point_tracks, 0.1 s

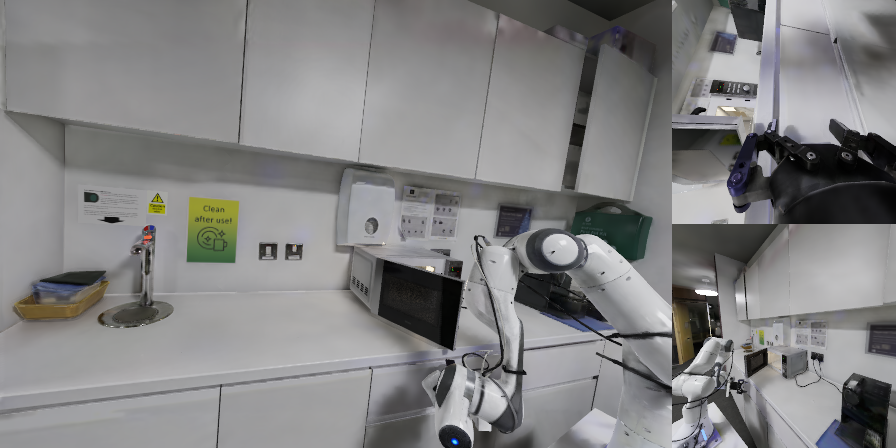R 390 522 923, 36 9 93, -4 100 -9, 88. Camera 480, 10 -99 -9
0: (451.0, 393.5, 0.812)
1: (449.7, 360.1, 0.928)
2: (449.5, 392.8, 0.919)

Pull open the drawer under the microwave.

0: (449.0, 393.3, 0.819)
1: (448.0, 360.4, 0.936)
2: (447.9, 393.0, 0.926)
